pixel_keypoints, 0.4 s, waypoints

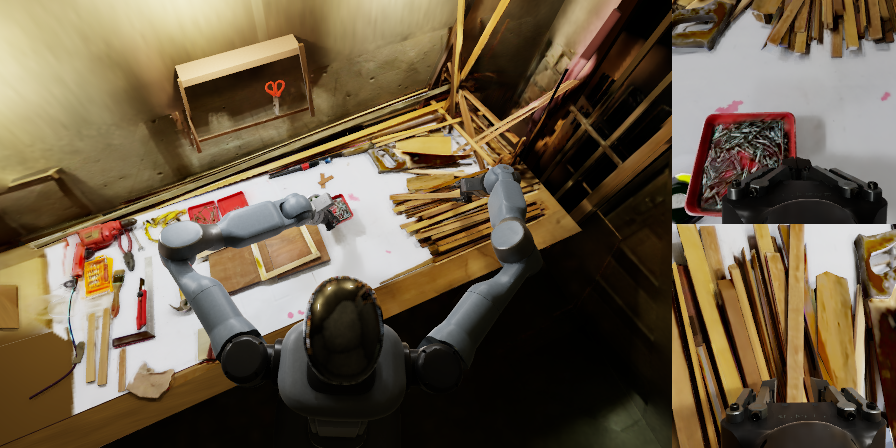R 456 -116 1501, -24 8 97, -7 -100 6, 37. L 14 -9 1427, 45 12 88, 42 85 -33, 2. Camera 1345, 0 -48 -88

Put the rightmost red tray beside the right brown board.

R632449500615465500614448500 L511510515525517514524514512
